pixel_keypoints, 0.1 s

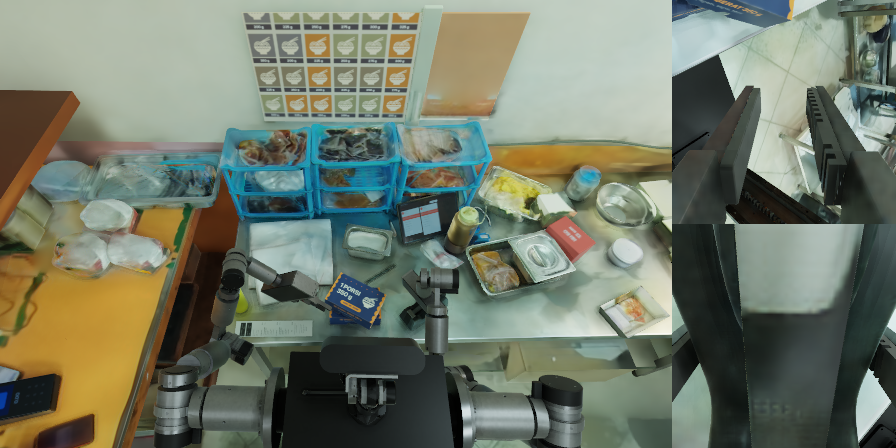R 296 282 1293, 20 45 87, 56 67 -48, 61. L -33 243 1120, 72 51 47, 64 -23 -73, 21. Camera 1284, -1 -56 -83

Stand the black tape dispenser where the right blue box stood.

R586613505584620498592634513 L458597502494624499483626504
